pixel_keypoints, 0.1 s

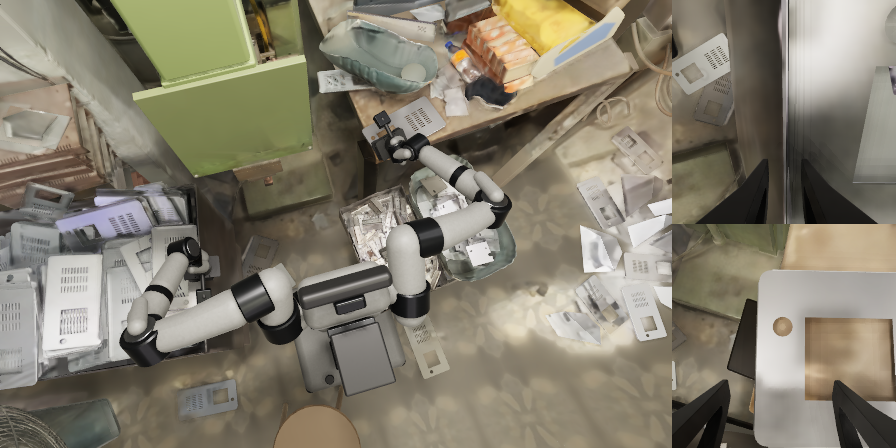R 156 -275 1374, -28 -25 92, 85 -51 12, 61. L -423 163 1274, -29 39 87, -94 6 -34, 19. Camera 1302, 0 -28 -96

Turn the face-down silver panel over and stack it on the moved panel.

R560383500535389500557370500 L367561498359580497375577499
